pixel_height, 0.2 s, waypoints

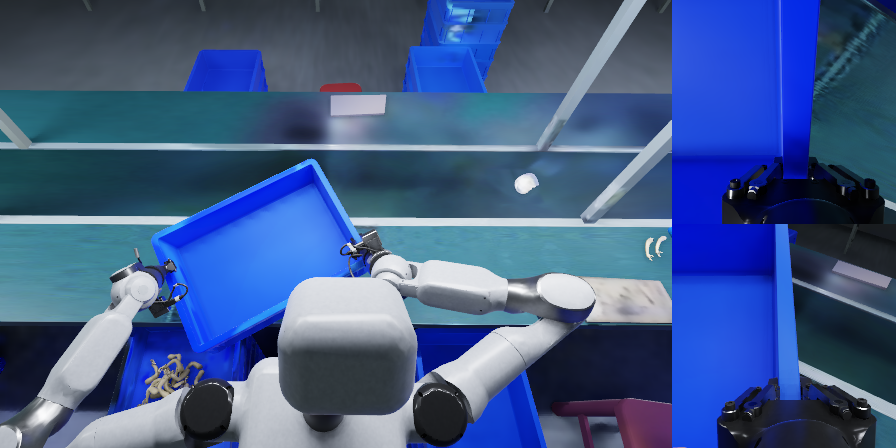R 59 949 607, -25 61 76, 89 -17 43, 17. L -519 998 536, -18 74 64, -88 16 -44, 16. Camera 1165, 0 82 57, 100 0 0

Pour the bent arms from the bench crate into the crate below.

R357239207496503501483 L172261166496503501484
